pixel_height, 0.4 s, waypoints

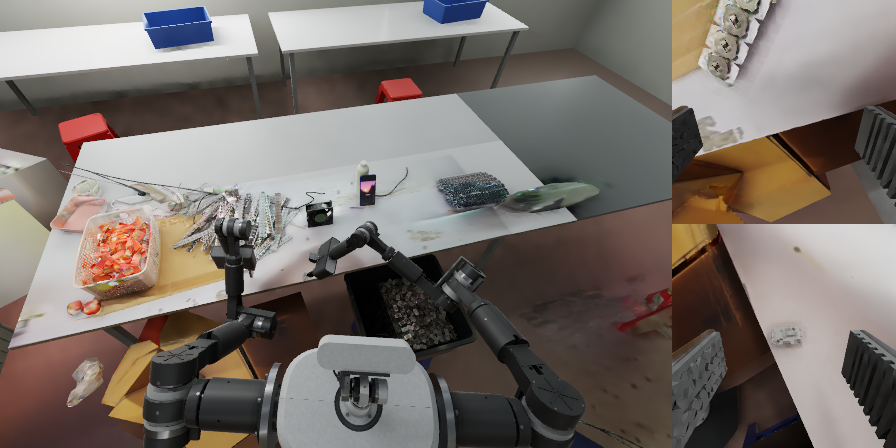R -75 1081 652, -58 81 10, 17 0 99, 59. L -347 1077 623, 1 100 -2, 100 -1 -6, 80. Camera 1163, 1 78 63, 100 -2 0

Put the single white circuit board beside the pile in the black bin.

R311268077500500499494 L241273086
